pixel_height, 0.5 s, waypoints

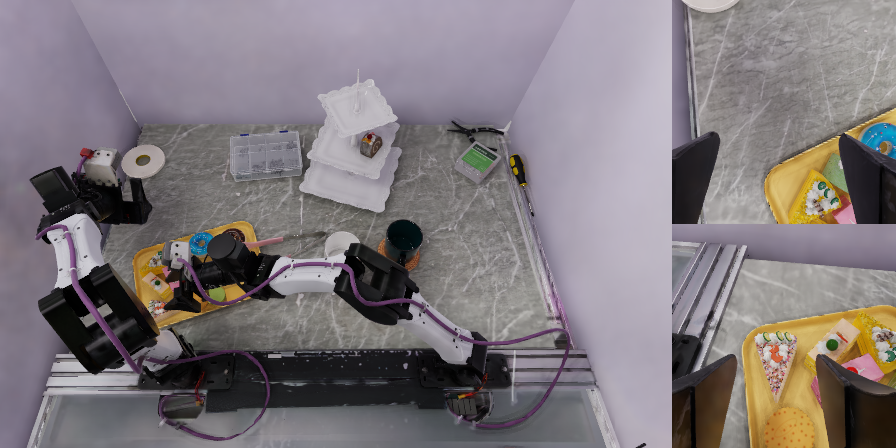R -343 839 327, -97 17 -16, -17 0 99, 62. L -457 784 519, 8 59 81, 100 -1 -10, 90. Camera 944, 2 86 52, 100 -2 0

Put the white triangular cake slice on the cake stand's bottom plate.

R169294096499501497501 L129204160
